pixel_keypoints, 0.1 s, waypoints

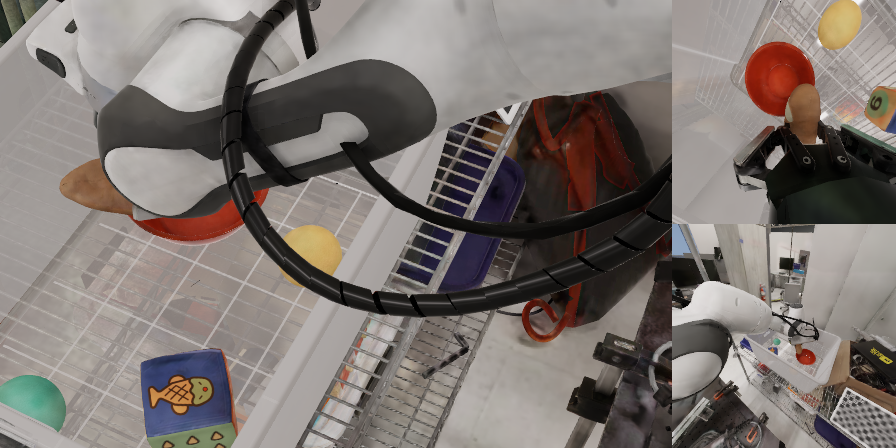R -185 -35 942, -15 46 87, 24 87 -42, 46. Camera 852, 0 -61 -79

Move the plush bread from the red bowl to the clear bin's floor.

R270413469290484469293521487
